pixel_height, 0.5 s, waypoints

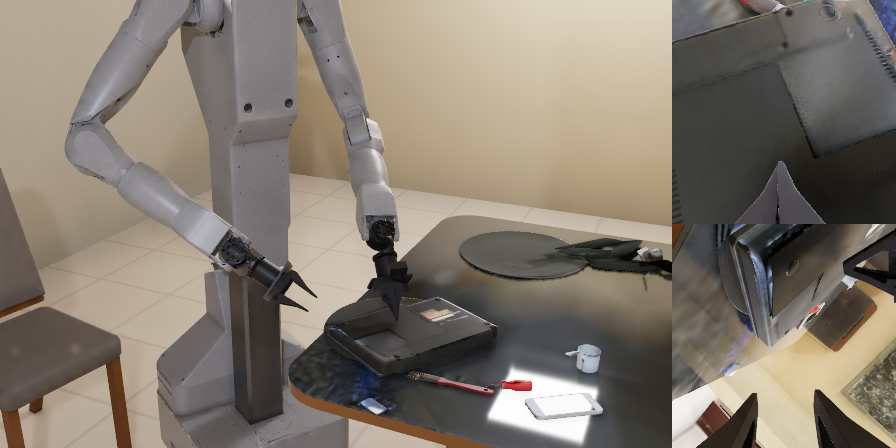R -64 790 1634, 83 45 -33, 56 -72 42, 35. L 145 842 1664, 16 73 -67, -98 2 -21, 0. Base. Camera 907, 0 34 94, 100 0 0

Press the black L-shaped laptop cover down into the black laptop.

R308302116500500501501 L395318056 B500500500
